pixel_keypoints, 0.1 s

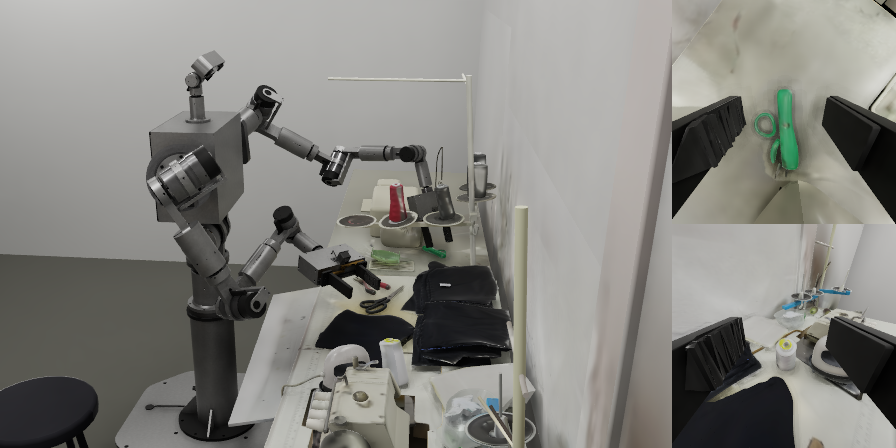R 60 146 1635, 59 40 -70, -80 18 -57, 72. L 336 55 2284, 23 97 1, -85 20 -49, 72. Camera 884, 0 -94 -34

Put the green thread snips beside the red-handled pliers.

R496559500540587499511599501 L595473499590532499614522501
